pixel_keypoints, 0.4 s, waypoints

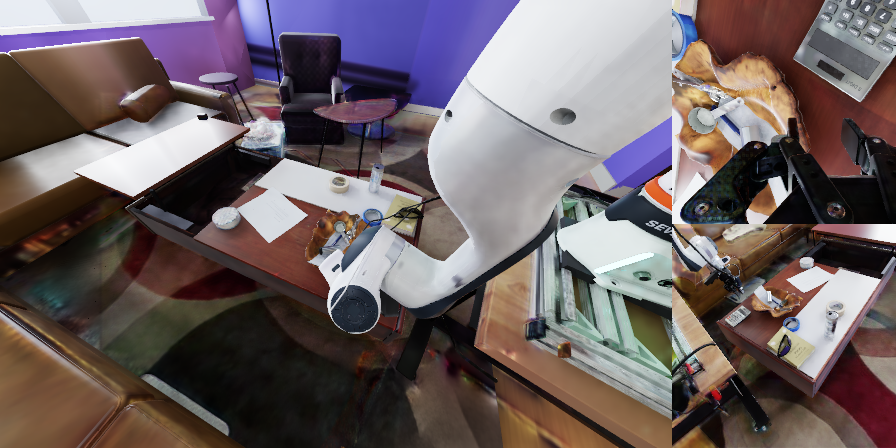R 57 164 613, 11 14 98, -5 99 -13, 42. Camera 686, 4 -65 -76

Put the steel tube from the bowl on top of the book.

R500505644496519613502546572
